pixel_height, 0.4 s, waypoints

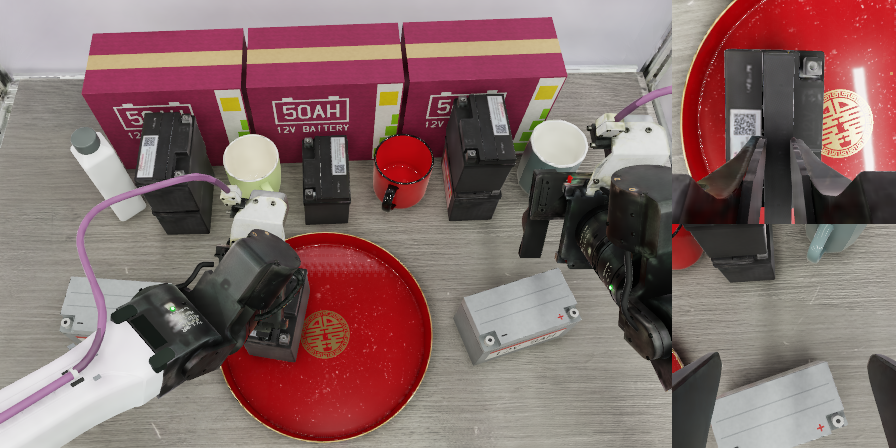R 257 618 318, 0 56 83, 100 0 0, 82. L -91 726 272, 15 74 66, 98 -6 -16, 15. Camera 858, -1 89 45, 100 1 0

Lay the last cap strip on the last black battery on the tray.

R564242217487495498501 L268290132501500501485
